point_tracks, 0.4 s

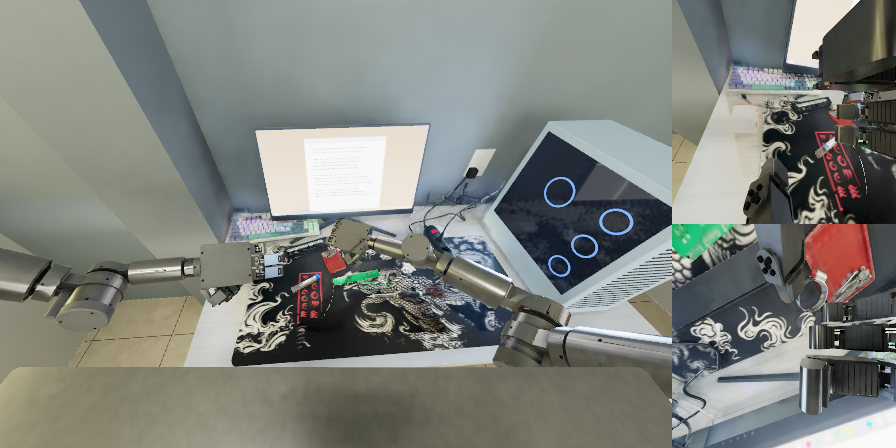R 46 92 827, 20 46 86, 56 67 -49, 23, tips -59 -71 132, -67 -111 133, -33 -103 109, -5 -90 65. L -225 133 629, -17 37 91, 81 -47 35, 80, tips -58 68 138, -75 157 130, -53 183 130, -11 105 32. Base. Camera 696, 1 -69 -72
0: (343.0, 235.5, 0.724)
1: (345.3, 245.2, 0.838)
2: (352.2, 253.8, 0.817)
3: (-0.059, -0.071, 0.132)
4: (-0.067, -0.111, 0.133)
5: (-0.033, -0.103, 0.109)
6: (-0.005, -0.090, 0.065)
10: (246.3, 263.2, 0.519)
11: (270.9, 262.9, 0.646)
12: (236.8, 282.6, 0.611)
13: (-0.058, 0.068, 0.138)
14: (-0.075, 0.157, 0.130)
15: (-0.053, 0.183, 0.130)
16: (-0.011, 0.105, 0.032)
base: (0.000, 0.000, 0.000)

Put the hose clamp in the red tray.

0: (338.3, 236.5, 0.717)
1: (341.6, 246.3, 0.831)
2: (347.9, 254.3, 0.811)
3: (-0.059, -0.072, 0.132)
4: (-0.067, -0.111, 0.134)
5: (-0.034, -0.104, 0.110)
10: (246.3, 263.3, 0.519)
11: (271.4, 262.6, 0.647)
12: (236.2, 283.0, 0.611)
13: (-0.058, 0.069, 0.138)
14: (-0.074, 0.156, 0.130)
15: (-0.053, 0.182, 0.130)
